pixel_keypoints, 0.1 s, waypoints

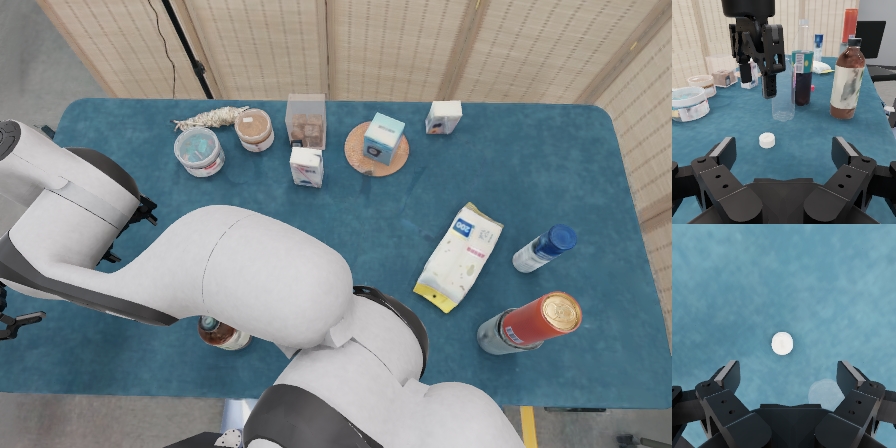R -384 29 757, 2 37 93, 61 -74 28, 85. L -536 120 719, 93 -18 33, 30 89 -35, 85. Camera 840, -1 -36 -93

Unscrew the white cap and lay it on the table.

done
